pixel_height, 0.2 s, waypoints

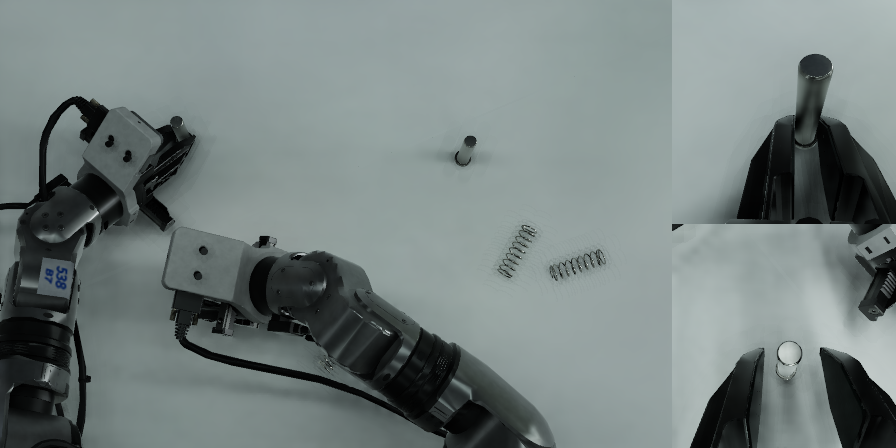R -128 921 136, -73 67 13, 19 1 98, 31. L -147 951 278, 57 48 66, 76 0 -65, 12. Camera 969, 0 98 20, 100 0 0

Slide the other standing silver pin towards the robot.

R188285038500500500469 L180140014498500500488
